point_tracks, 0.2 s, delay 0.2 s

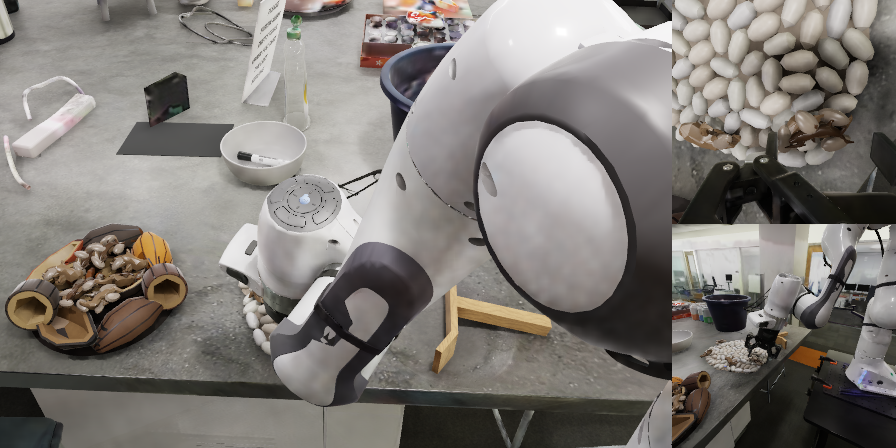R -66 155 850, -10 51 85, 32 83 -46, 73. Camera 717, 1 -76 -65
0: (293.0, 298.7, 0.747)
1: (280.7, 303.6, 0.871)
2: (299.0, 363.5, 0.828)

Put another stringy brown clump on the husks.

0: (290.5, 299.5, 0.765)
1: (278.1, 305.0, 0.888)
2: (294.3, 364.5, 0.844)
